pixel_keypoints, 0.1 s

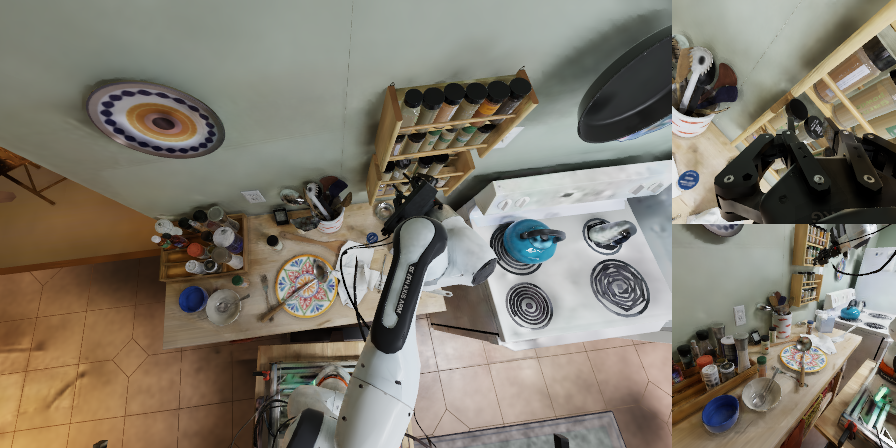R 188 -120 772, -30 -63 71, 58 -72 -38, 39. Camera 1206, 0 -30 -96

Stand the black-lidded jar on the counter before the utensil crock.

R610469491581432477604415480
